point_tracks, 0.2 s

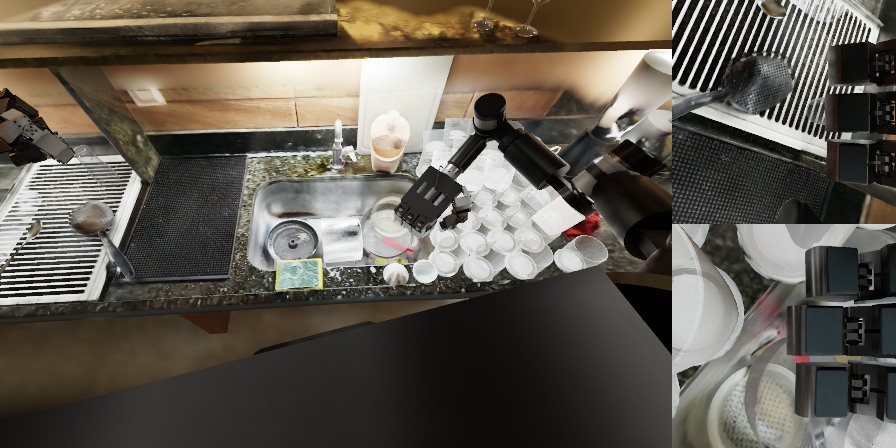R 285 16 845, 37 32 87, 92 -23 -31, 0, tips -113 -75 122, -84 -79 107, -56 -89 107, -35 -109 100. L -619 -156 655, 10 50 86, -89 -35 30, 29, tips -110 69 128, -99 101 127, -76 119 125, -53 138 119. Base. Head -14 57. Camera 750, 0 -54 -84
0: (430.3, 215.2, 0.741)
1: (430.6, 230.1, 0.848)
2: (437.6, 228.6, 0.842)
3: (-0.113, -0.075, 0.122)
4: (-0.084, -0.079, 0.107)
5: (-0.056, -0.089, 0.107)
6: (-0.035, -0.109, 0.100)
10: (3.2, 110.2, 0.552)
11: (54.5, 151.8, 0.662)
12: (67.5, 157.9, 0.647)
13: (-0.110, 0.069, 0.128)
14: (-0.099, 0.101, 0.127)
15: (-0.076, 0.119, 0.125)
16: (-0.053, 0.138, 0.119)
base: (0.000, 0.000, 0.000)
head: (-0.248, 0.999)

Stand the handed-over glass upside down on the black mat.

0: (430.4, 214.0, 0.742)
1: (430.5, 229.1, 0.850)
2: (437.6, 227.6, 0.844)
5: (-0.055, -0.088, 0.105)
6: (-0.034, -0.107, 0.099)
10: (3.0, 110.3, 0.551)
11: (54.4, 151.9, 0.662)
12: (67.4, 157.8, 0.647)
16: (-0.053, 0.139, 0.119)
head: (-0.247, 0.998)
